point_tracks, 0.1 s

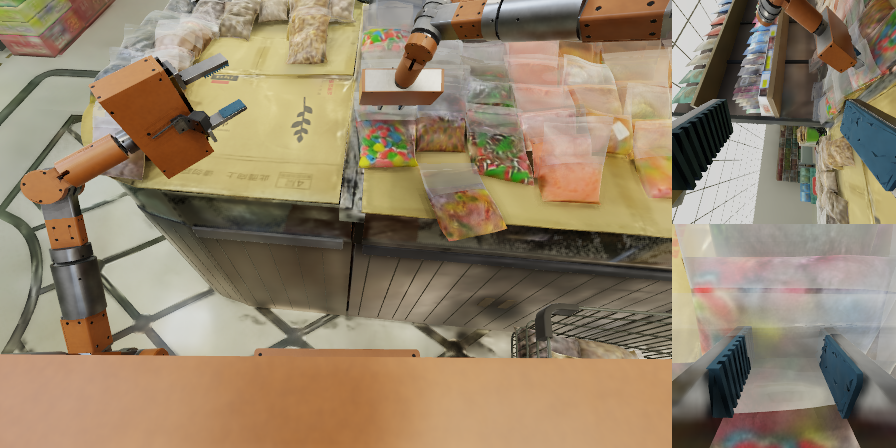R 130 -287 772, 0 -7 100, 100 0 0, 41. L -171 -216 503, 78 -58 24, 8 47 88, 73. Base. Camera 575, 0 -53 -85
0: (399.3, 87.5, 0.652)
1: (377.0, 105.2, 0.772)
2: (402.4, 105.2, 0.772)
10: (157.9, 125.0, 0.475)
11: (238.0, 109.8, 0.544)
12: (215.4, 59.5, 0.463)
base: (0.000, 0.000, 0.000)

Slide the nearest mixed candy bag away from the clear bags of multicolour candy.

0: (399.1, 91.3, 0.652)
1: (377.2, 108.6, 0.772)
2: (402.0, 108.5, 0.772)
10: (158.0, 125.1, 0.475)
11: (237.9, 109.5, 0.544)
12: (215.5, 59.8, 0.463)
base: (0.000, 0.000, 0.001)
